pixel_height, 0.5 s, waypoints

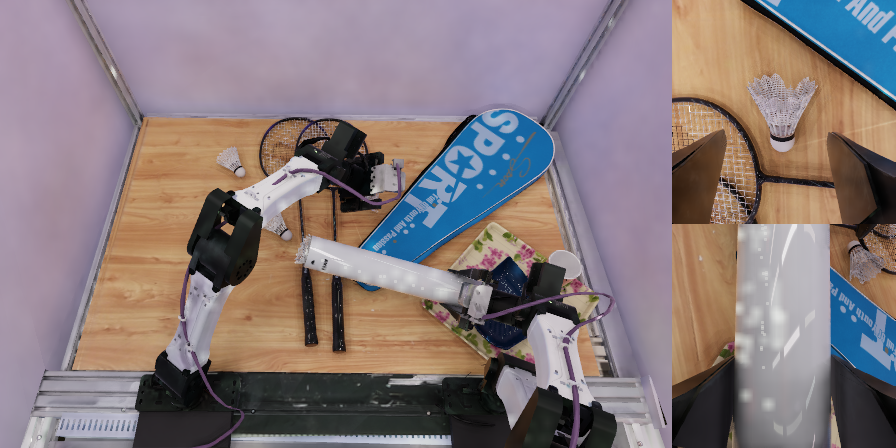R 239 879 355, -84 32 45, 26 -50 83, 64. L 74 892 608, 62 75 23, -7 34 -94, 74. Camera 982, 0 86 50, 100 -1 0

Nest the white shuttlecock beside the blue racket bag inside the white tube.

R450289103500500500479 L376198036500501500501
